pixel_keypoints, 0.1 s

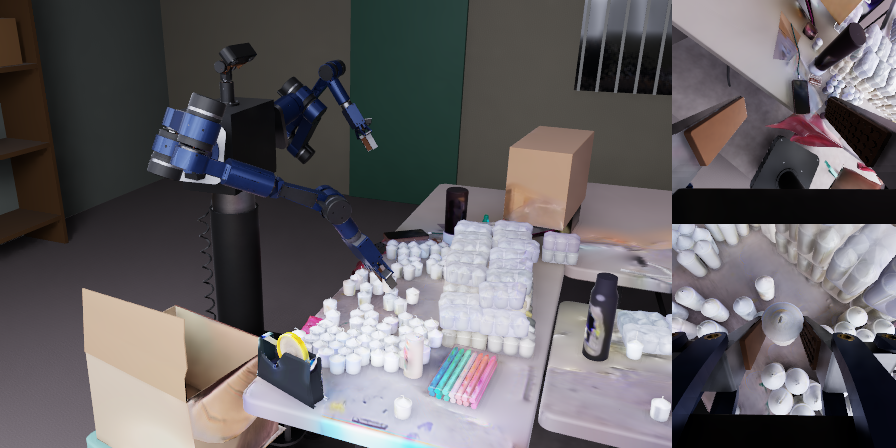R 139 154 1722, 51 66 55, 49 29 -82, 35. L 137 -278 2366, 52 85 11, 16 3 -99, 75. Camera 847, 0 -94 -34

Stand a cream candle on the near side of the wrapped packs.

R531542502547580500557589505
